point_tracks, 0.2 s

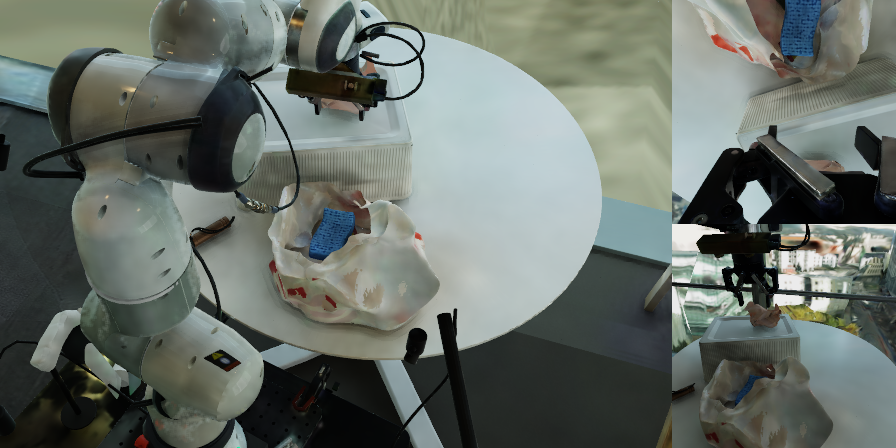R 8 -201 1326, 6 51 86, -97 -15 16, 73. Camera 1200, 1 -63 -77
0: (336.3, 65.4, 1.223)
1: (365.9, 115.5, 1.318)
2: (315.4, 108.8, 1.333)

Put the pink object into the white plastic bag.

0: (343.0, 39.5, 1.263)
1: (369.8, 89.8, 1.359)
2: (321.8, 87.3, 1.368)
